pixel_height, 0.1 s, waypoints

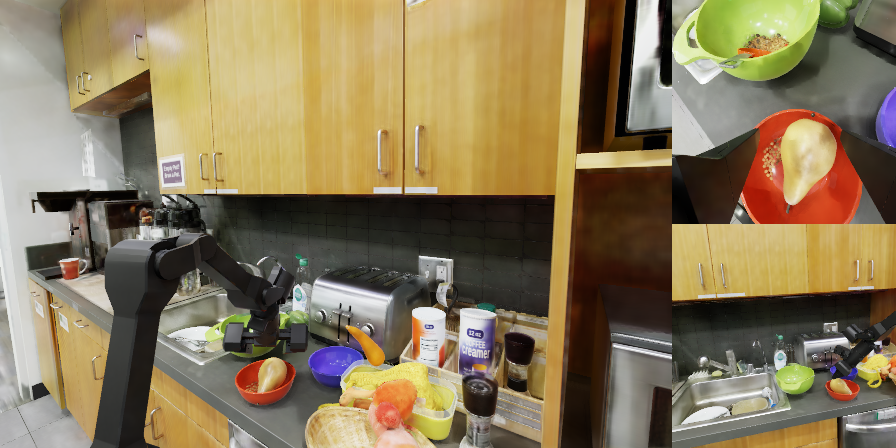R -175 396 750, -13 77 62, 99 8 11, 74. Camera 491, 0 12 99, 100 2 0

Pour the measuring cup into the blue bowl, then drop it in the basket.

R244326139524517511477
